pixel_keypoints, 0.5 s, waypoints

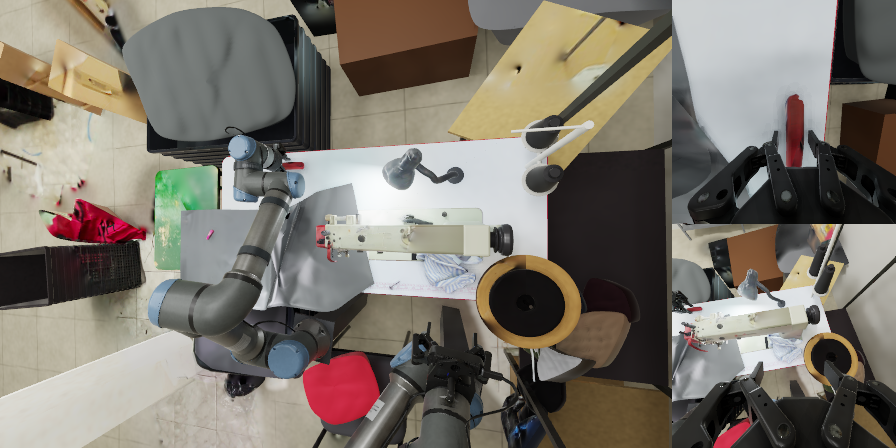R 249 229 718, 33 -46 82, 94 16 -29, 87. L -185 -219 1262, 30 1 96, 1 -100 1, 48. Camera 1175, -29 -1 -96

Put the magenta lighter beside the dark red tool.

L433403478449399480449425480
